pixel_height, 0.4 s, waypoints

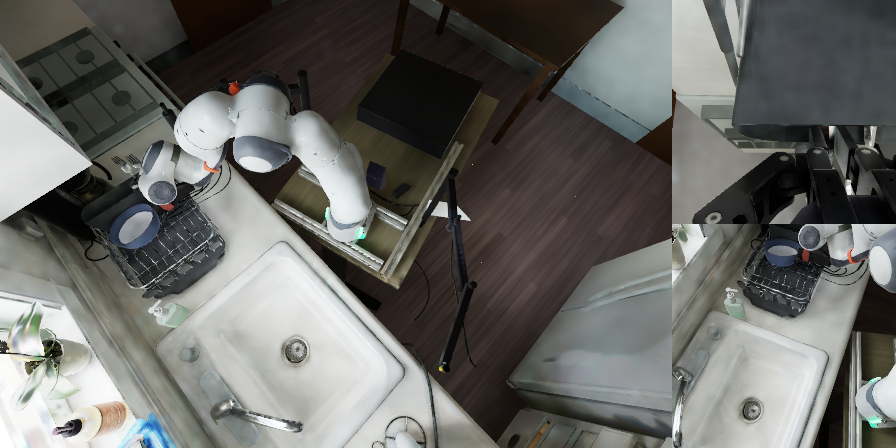R -677 969 613, -59 58 56, -69 0 -72, 15. Camera 1131, 0 92 39, 100 0 0

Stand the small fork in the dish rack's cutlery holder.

R146172164500500500515
